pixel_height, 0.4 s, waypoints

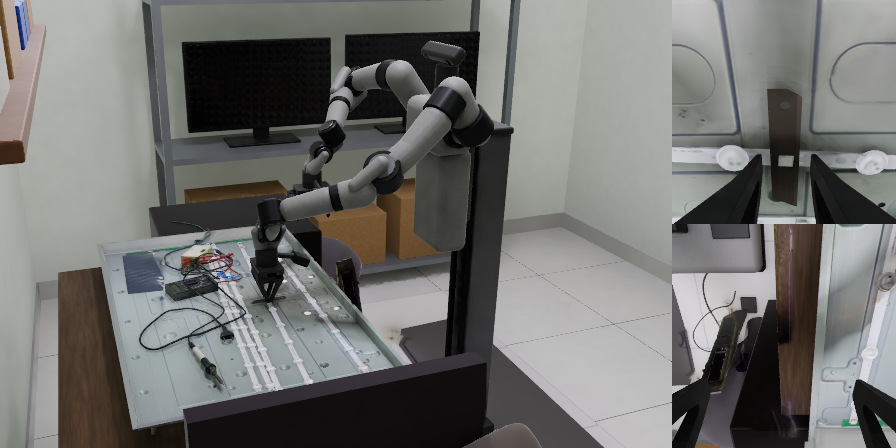R -68 697 1986, 1 100 2, -95 1 -32, 89. L -175 804 1666, 0 100 -1, 34 -1 -94, 30. Camera 859, 0 34 94, 100 0 0

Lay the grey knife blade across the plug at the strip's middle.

L268284087501500500501
